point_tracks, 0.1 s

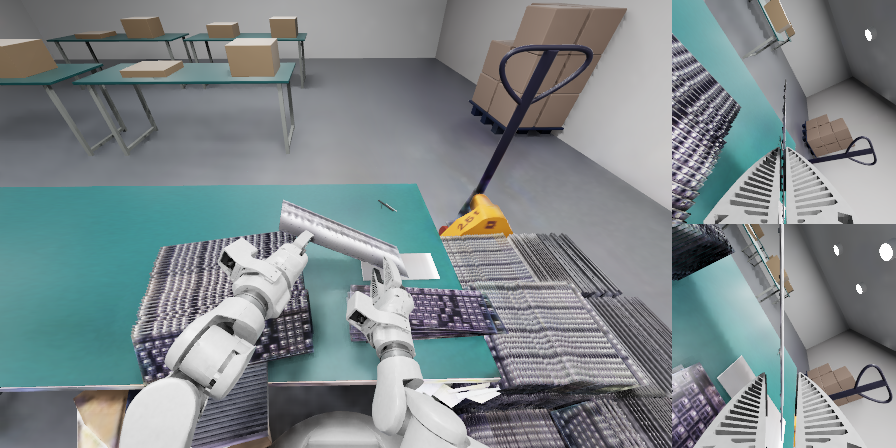R 118 111 695, 5 -51 86, 49 -73 -47, 39. L -67 31 631, 26 -39 88, 49 -73 -47, 4. Base. Camera 675, 0 -75 -66
0: (387.2, 302.9, 0.593)
1: (375.4, 274.6, 0.709)
2: (388.6, 259.5, 0.682)
10: (285.0, 263.8, 0.525)
11: (309.6, 233.5, 0.625)
12: (305.0, 240.8, 0.636)
base: (0.000, 0.000, 0.000)

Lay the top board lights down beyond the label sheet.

0: (388.6, 305.6, 0.579)
1: (376.0, 276.0, 0.695)
2: (390.2, 260.6, 0.667)
10: (291.8, 258.0, 0.542)
11: (314.1, 230.1, 0.644)
12: (310.5, 236.3, 0.653)
